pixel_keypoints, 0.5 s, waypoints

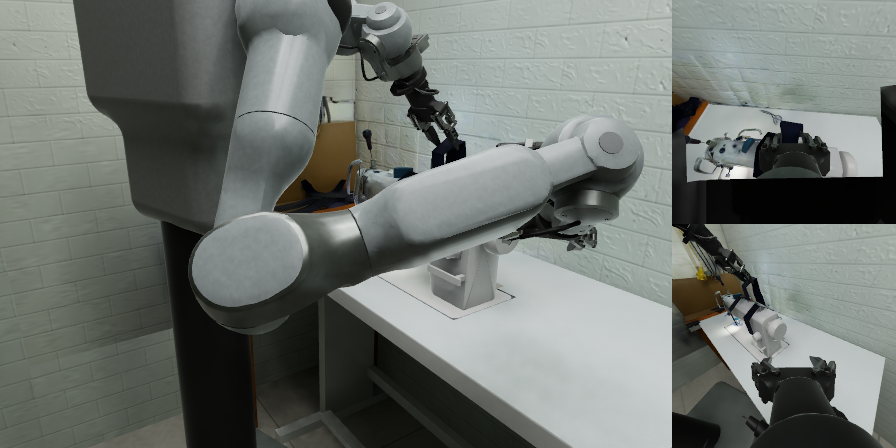R 320 34 782, 20 32 93, 97 9 -23, 89. L 244 -172 1081, 53 63 56, 60 18 -78, 48. Camera 483, 0 -95 -31

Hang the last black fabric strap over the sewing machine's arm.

L569338475605403481583401476
